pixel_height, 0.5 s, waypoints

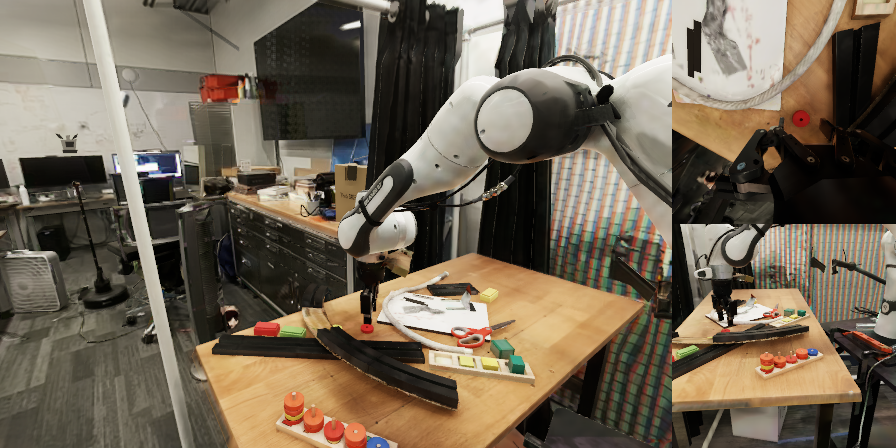R 84 466 803, 1 100 1, -28 1 -96, 59. Camera 512, -1 25 97, 100 2 0

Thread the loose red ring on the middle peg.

R367318037499501502499
